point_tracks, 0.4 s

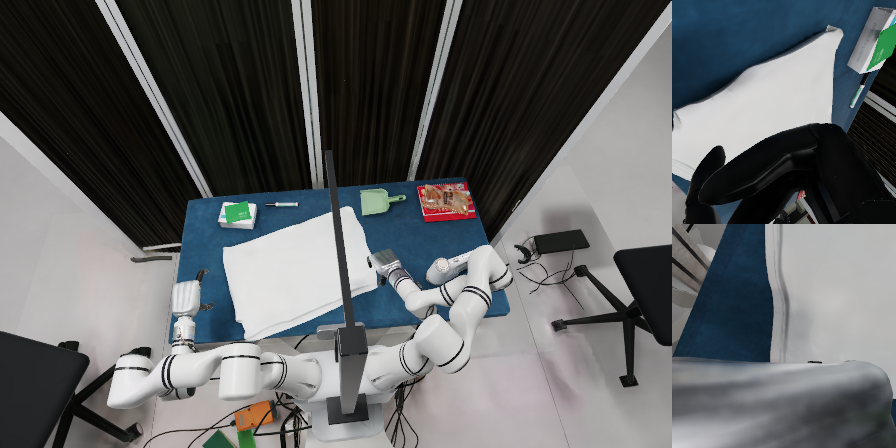R 140 178 1352, -36 61 70, -40 -78 48, 61, tips -26 88 126, -38 137 141, -42 82 97, -58 80 89, -63 82 58. L -410 207 1242, 41 -12 90, -14 -99 -7, 97, tips 11 68 142, 22 151 146, 29 81 92, 42 77 76, 60 72 74. Camera 1334, -2 -51 -86
0: (392.0, 255.7, 1.268)
1: (381.3, 284.9, 1.333)
2: (370.8, 265.1, 1.372)
3: (-0.026, 0.088, 0.126)
4: (-0.038, 0.137, 0.141)
5: (-0.042, 0.082, 0.097)
6: (-0.058, 0.080, 0.089)
7: (-0.063, 0.082, 0.058)
10: (178.9, 299.8, 1.134)
11: (205.1, 270.8, 1.238)
12: (210.9, 306.4, 1.246)
13: (0.011, 0.068, 0.142)
14: (0.022, 0.151, 0.146)
15: (0.029, 0.081, 0.092)
16: (0.042, 0.077, 0.076)
17: (0.060, 0.072, 0.074)

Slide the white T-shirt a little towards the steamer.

0: (382.6, 264.7, 1.319)
1: (373.0, 293.2, 1.382)
2: (362.3, 272.4, 1.424)
3: (-0.026, 0.088, 0.125)
